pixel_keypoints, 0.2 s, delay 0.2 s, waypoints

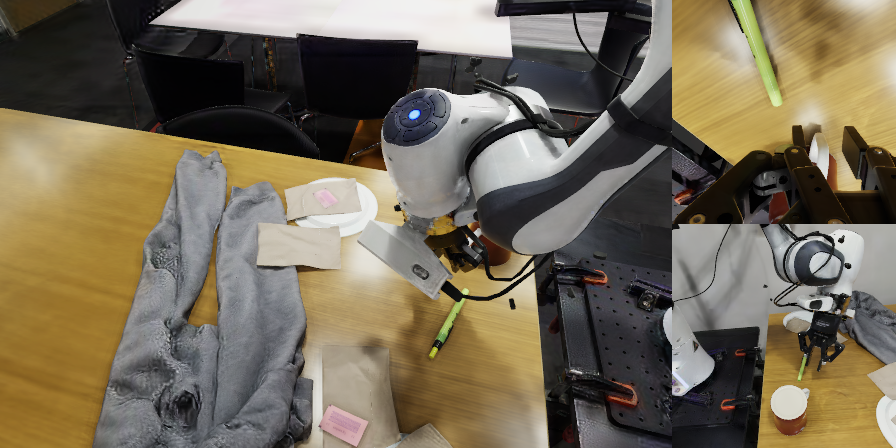R 187 59 674, 32 49 81, -66 -50 56, 34. Camera 605, 0 -70 -72

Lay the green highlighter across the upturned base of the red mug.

R637524424640611425605584420
